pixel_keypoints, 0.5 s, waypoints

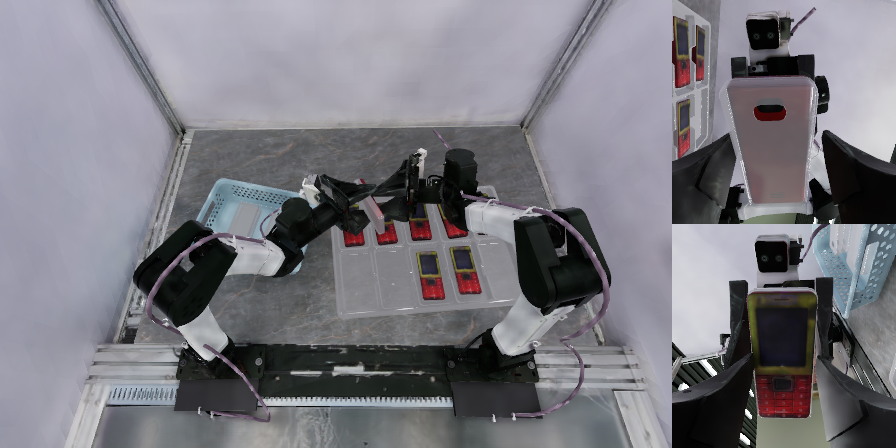R 95 -55 785, -97 -6 22, 13 66 74, 55. L 78 -53 779, 79 -55 29, -14 -61 -78, 79. Camera 857, -3 -50 -87

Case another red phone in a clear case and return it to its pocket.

R602463504548442517549470502 L488508506526439509529486514
